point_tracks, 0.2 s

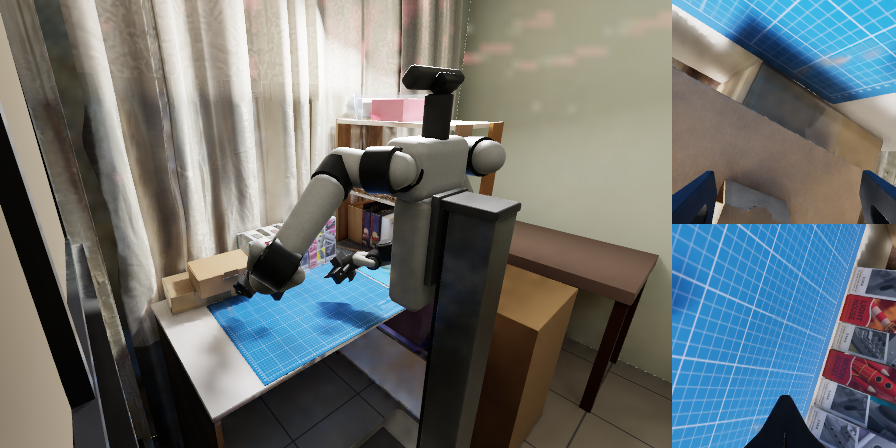R -32 187 1179, -77 48 42, -56 -83 -6, 0. L -305 202 1086, -57 45 68, -33 64 -70, 66. Camera 679, 0 -94 -34
0: (353.3, 261.4, 1.129)
1: (328.6, 278.2, 1.180)
2: (325.5, 273.6, 1.179)
10: (259.2, 272.2, 1.004)
11: (237.3, 294.9, 1.056)
12: (251.0, 275.2, 1.116)

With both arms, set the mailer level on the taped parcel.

0: (353.3, 261.3, 1.129)
1: (328.6, 278.1, 1.180)
2: (325.5, 273.5, 1.179)
10: (265.6, 267.4, 1.026)
11: (241.8, 287.4, 1.077)
12: (255.4, 270.5, 1.135)
